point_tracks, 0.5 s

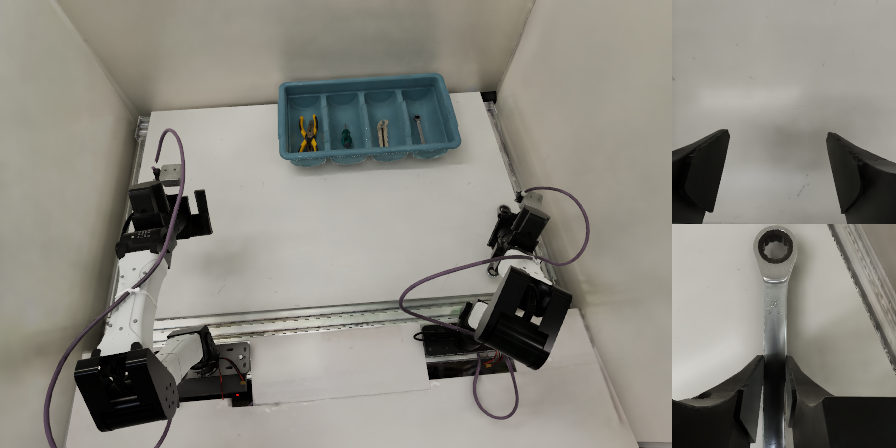R 432 31 1039, 27 -32 91, 93 31 -17, 19. L -349 -6 932, -7 -32 95, 99 -10 4, 84. Camera 979, -1 -47 -88
0: (505.9, 253.9, 0.930)
1: (493.3, 233.6, 1.042)
2: (508.1, 238.2, 1.036)
10: (171.7, 239.6, 0.819)
11: (210.2, 219.1, 0.934)
12: (165.5, 223.7, 0.930)

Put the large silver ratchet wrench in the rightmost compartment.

0: (510.1, 241.1, 0.913)
1: (501.7, 220.2, 1.020)
2: (509.6, 222.5, 1.017)
10: (171.7, 239.5, 0.819)
11: (210.4, 219.2, 0.935)
12: (165.4, 223.8, 0.930)
